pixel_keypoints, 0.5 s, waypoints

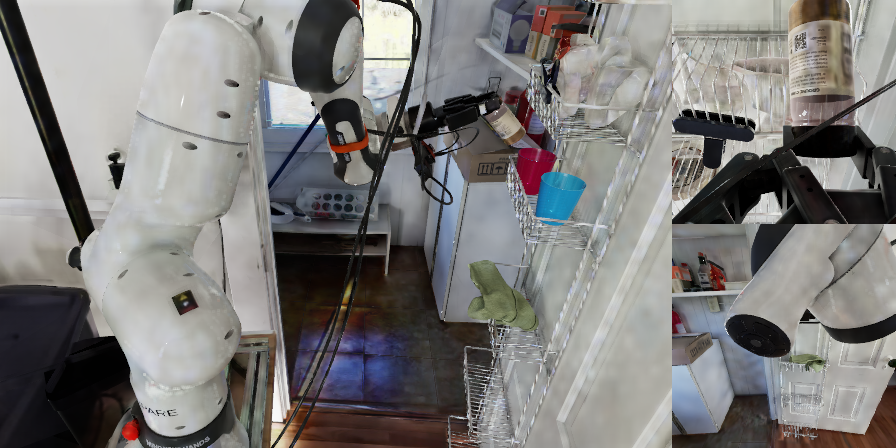R 313 -246 836, 92 -21 -34, 19 -52 83, 45. Camera 669, 1 -84 -54

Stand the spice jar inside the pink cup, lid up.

R625356501687344531684339491
